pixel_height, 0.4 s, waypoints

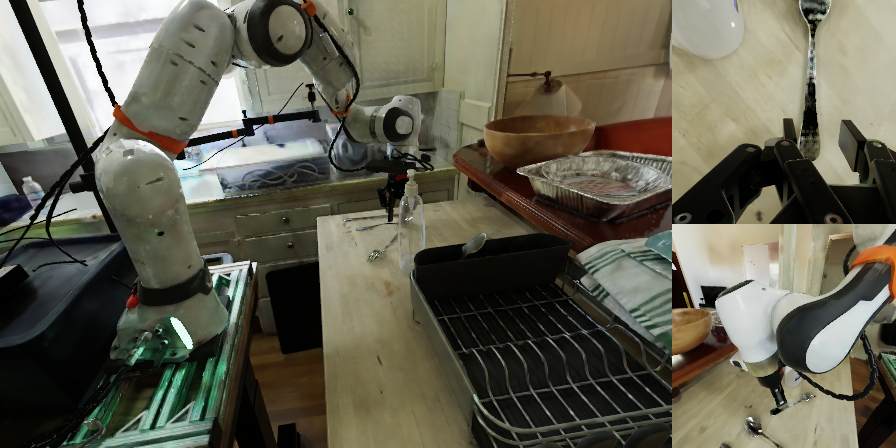R 138 447 898, -14 97 -22, -80 2 60, 35. Camera 514, -5 44 90, 99 10 0

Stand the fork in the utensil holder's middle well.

R396230029501498501501
